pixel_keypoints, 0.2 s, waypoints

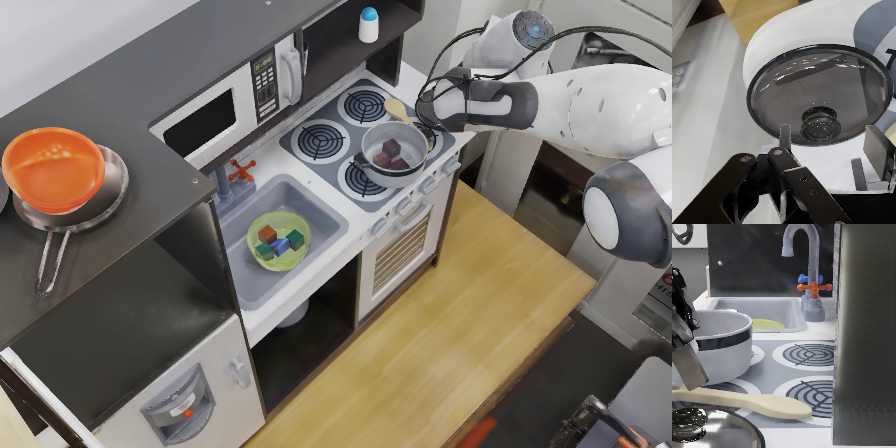R 225 -249 1360, -21 12 97, -91 34 -24, 57. Camera 1031, 0 -57 -82

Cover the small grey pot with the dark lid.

R635282510630302509593320509
